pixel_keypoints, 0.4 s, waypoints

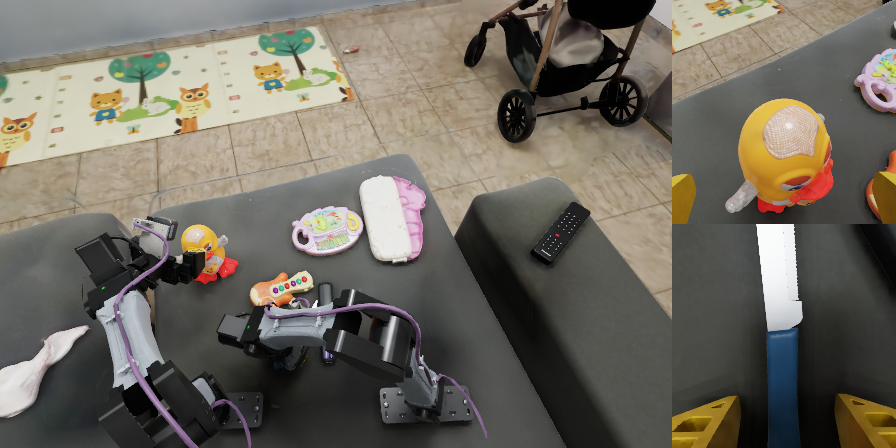R -112 297 903, 12 38 92, 85 44 -30, 47. L -345 50 833, 26 -39 88, 95 25 -18, 92. Camera 935, 1 -54 -84

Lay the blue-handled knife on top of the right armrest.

R440678500450681493457688508 L307574500369545499323523501
